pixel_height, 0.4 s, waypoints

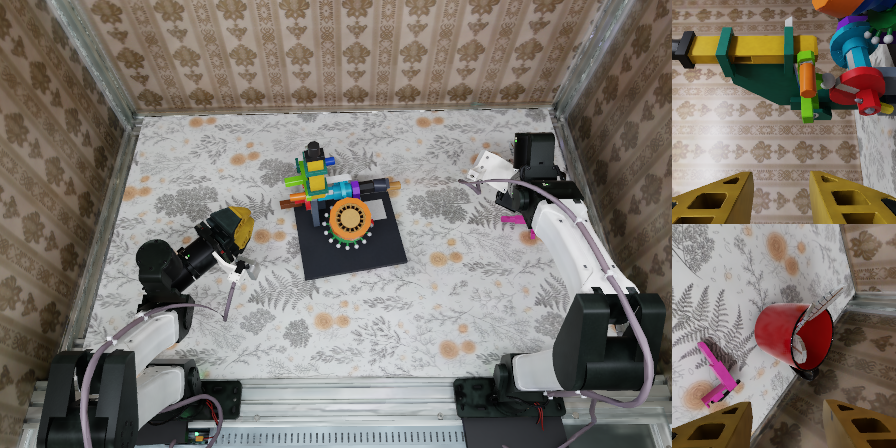R 348 785 544, 25 73 64, 41 -68 61, 35. L -186 758 451, 70 -2 71, 2 100 1, 26. Camera 965, -2 87 50, 100 2 0

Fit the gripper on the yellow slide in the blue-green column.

R529209129454479511499 L246218207500500500499
